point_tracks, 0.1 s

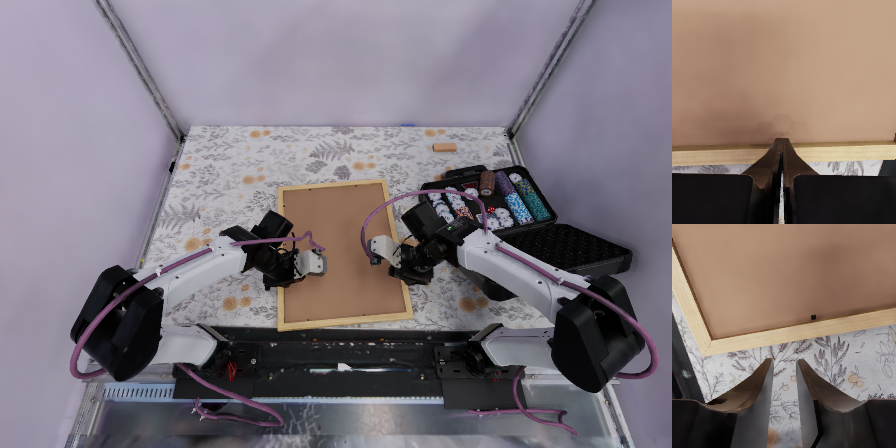R 177 133 827, -37 44 82, 11 -85 51, 20. L -124 153 859, 43 46 78, 6 85 -53, 0. Camera 854, -2 -51 -86
0: (437.7, 260.9, 0.729)
1: (407.7, 285.6, 0.817)
2: (407.7, 270.6, 0.838)
10: (259.1, 266.9, 0.766)
11: (287.5, 287.3, 0.854)
12: (287.7, 280.0, 0.865)

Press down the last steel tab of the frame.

10: (257.7, 266.9, 0.764)
11: (285.7, 286.6, 0.854)
12: (285.7, 279.2, 0.864)
